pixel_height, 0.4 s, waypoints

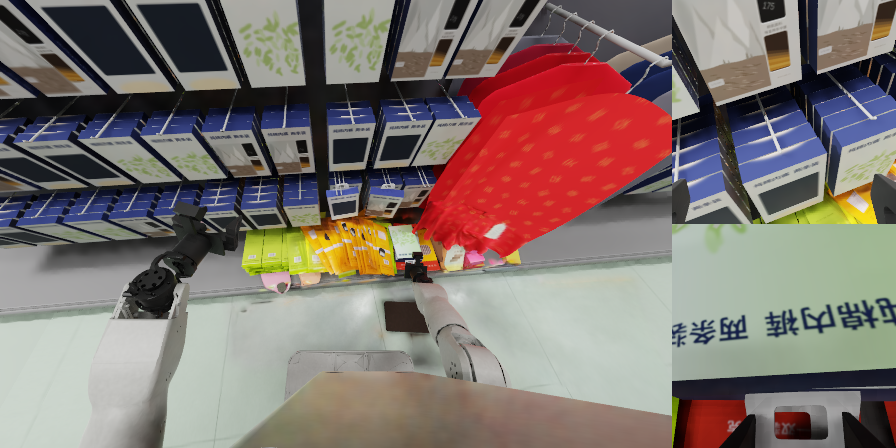R 384 1043 412, 6 67 74, 100 -5 -4, 38. L -288 443 304, 17 25 95, 96 17 -21, 89. Base. Camera 1099, 0 85 53, 100 0 0

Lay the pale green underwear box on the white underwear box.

R414265055499502497532 L222215656500500500500 B500500500
